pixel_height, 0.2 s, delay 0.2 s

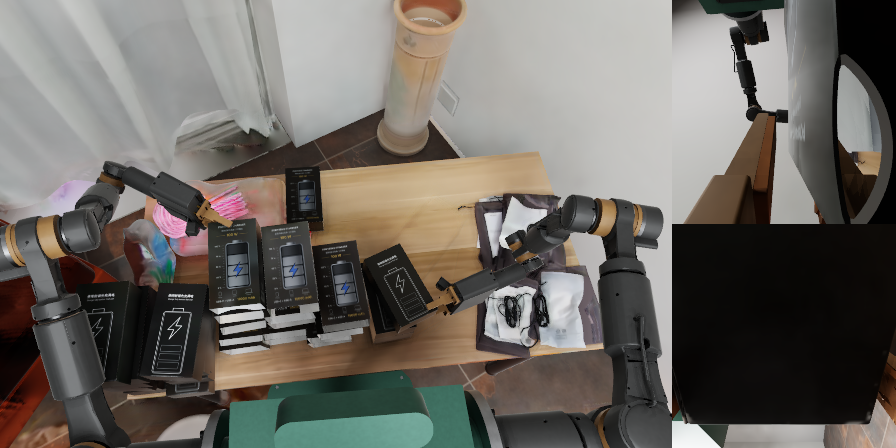R 208 1019 277, -92 0 -39, 0 100 0, 64. L -232 836 408, 89 7 -45, -2 99 10, 11. Camera 1162, -1 90 44, 100 1 0

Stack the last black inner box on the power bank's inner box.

R429310143500500500508 L227224326500500500553
